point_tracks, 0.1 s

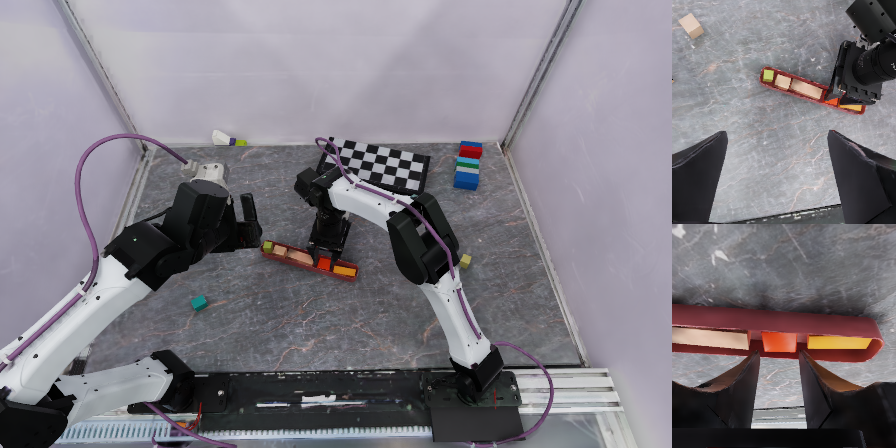R -28 90 997, -4 58 82, 97 23 -12, 35. L -193 12 782, 13 -29 95, 98 -8 -16, 84. Camera 906, 0 -57 -82
0: (325.3, 233.2, 0.899)
1: (314.1, 257.3, 1.001)
2: (335.3, 262.6, 0.994)
10: (211.2, 251.9, 0.669)
11: (262.8, 228.1, 0.774)
12: (212.6, 232.0, 0.791)

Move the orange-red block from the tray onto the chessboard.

0: (326.1, 234.5, 0.901)
1: (314.6, 258.3, 1.002)
2: (335.7, 263.6, 0.996)
10: (211.2, 251.9, 0.669)
11: (262.8, 228.0, 0.774)
12: (212.7, 231.9, 0.791)
